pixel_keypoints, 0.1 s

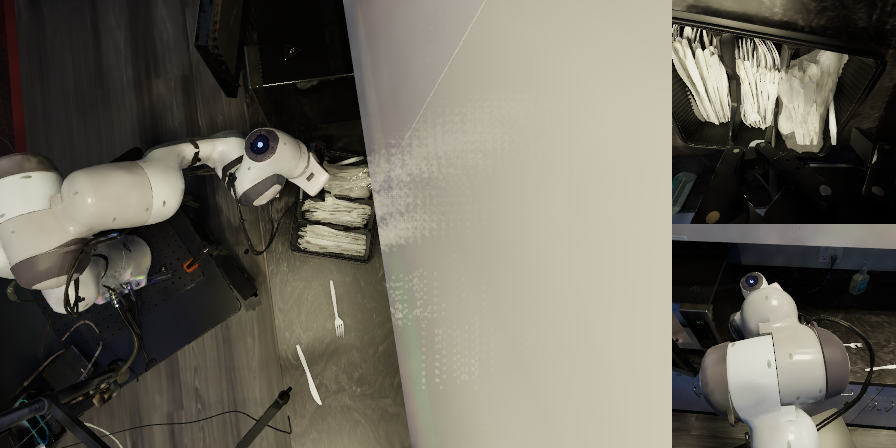R -22 -125 1212, 36 8 93, 1 -100 8, 87. Camera 1341, 0 -9 -100

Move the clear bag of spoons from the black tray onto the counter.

R477417506496460504497401505
